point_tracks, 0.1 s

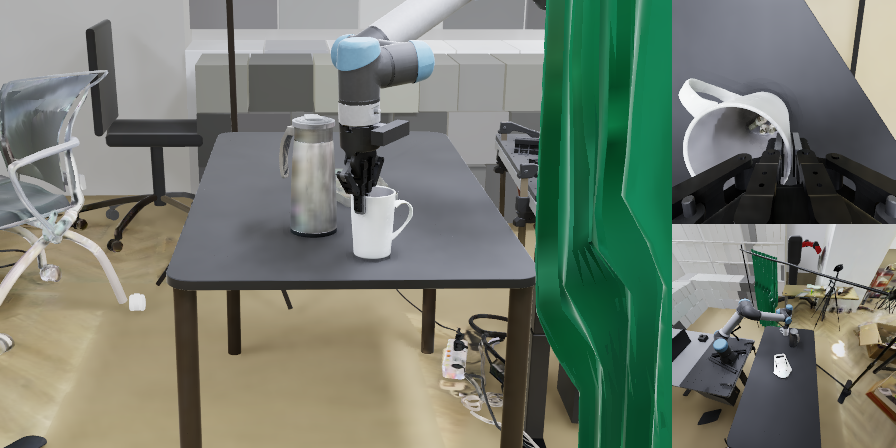R 48 -40 1806, 3 94 35, -56 30 -77, 6. Camera 614, 1 -95 -30
0: (360.2, 140.7, 1.764)
1: (365.5, 200.8, 1.816)
2: (357.9, 204.9, 1.796)

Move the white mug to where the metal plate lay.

0: (360.6, 142.4, 1.765)
1: (369.2, 200.8, 1.826)
2: (355.1, 208.2, 1.788)
